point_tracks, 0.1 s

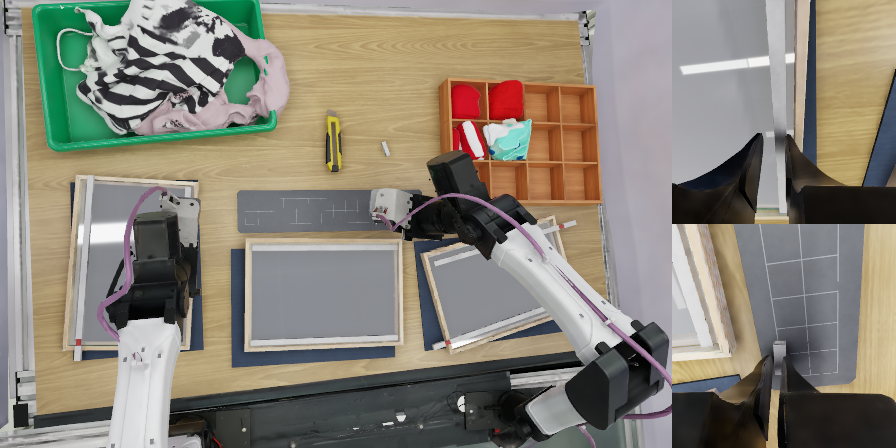R 136 -6 885, -56 2 83, 7 -99 8, 8. L -268 87 799, -17 -19 97, 98 5 19, 16. Camera 864, 18 -7 -98
0: (455.6, 218.9, 0.786)
1: (406.6, 228.3, 0.884)
2: (407.5, 213.7, 0.886)
10: (168.3, 298.4, 0.684)
11: (191.2, 274.7, 0.803)
12: (169.6, 274.1, 0.796)

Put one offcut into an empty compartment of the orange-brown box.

0: (460.5, 218.2, 0.771)
1: (409.9, 225.3, 0.869)
2: (410.6, 214.7, 0.871)
10: (167.4, 298.5, 0.675)
11: (190.8, 274.6, 0.794)
12: (169.2, 273.9, 0.788)
